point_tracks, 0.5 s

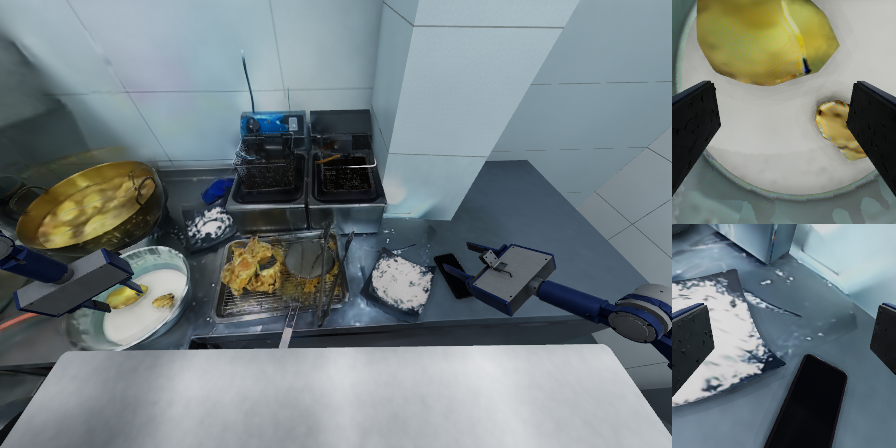R 340 92 623, -37 -20 91, 78 -60 19, 86. L -576 198 616, -8 53 84, 74 -53 41, 69. Base. Head 0 50. Camera 713, 0 -64 -77
0: (506.7, 275.4, 0.514)
1: (447.2, 270.1, 0.613)
2: (473.4, 245.6, 0.633)
10: (84.5, 283.8, 0.514)
11: (140.2, 286.9, 0.634)
12: (102.9, 309.0, 0.597)
base: (0.000, 0.000, 0.000)
head: (0.000, 0.870)

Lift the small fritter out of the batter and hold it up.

0: (496.8, 249.3, 0.518)
1: (442.3, 270.4, 0.590)
2: (449.6, 237.0, 0.639)
10: (101.5, 275.5, 0.527)
11: (147.1, 281.3, 0.645)
12: (123.7, 308.6, 0.598)
head: (0.000, 0.868)
